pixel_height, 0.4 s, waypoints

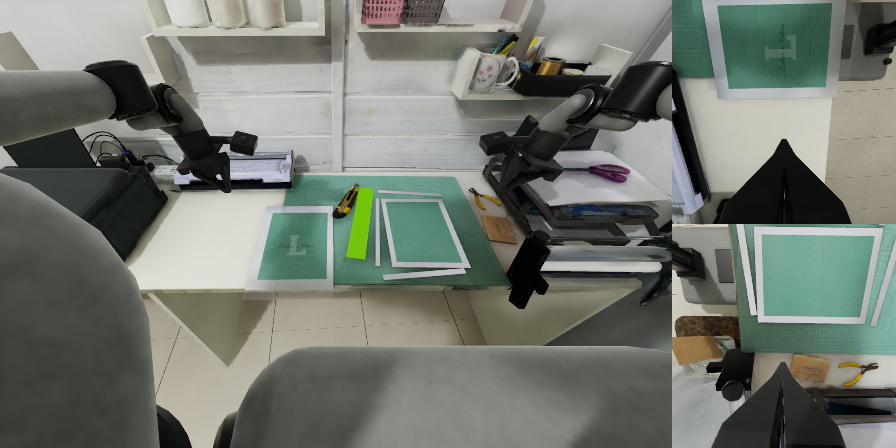R 363 340 437, -21 98 1, 1 0 100, 0. L -237 341 438, 20 98 0, 0 1 -100, 0. Base. Camera 547, 0 72 70, 100 0 0

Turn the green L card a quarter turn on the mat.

R504189206501500499500 L226188205500500500500 B520499500
